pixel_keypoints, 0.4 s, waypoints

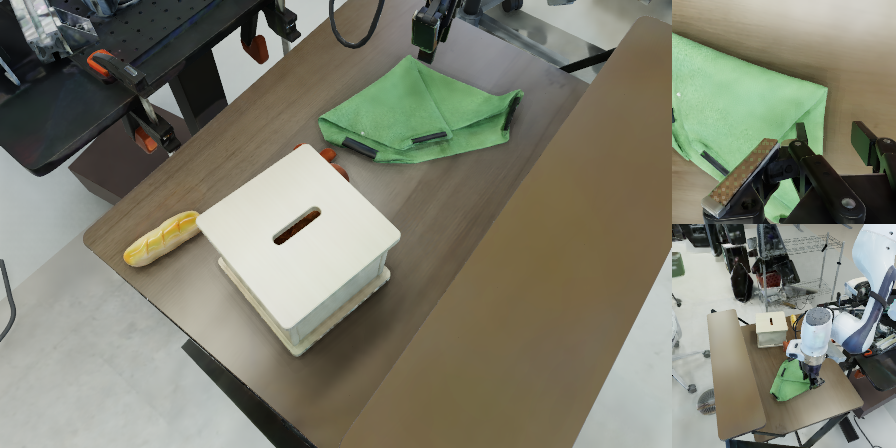R 135 -250 663, -3 45 89, 49 -77 40, 45. Camera 535, 1 -45 -89

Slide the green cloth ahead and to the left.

R616152552588284543608239544
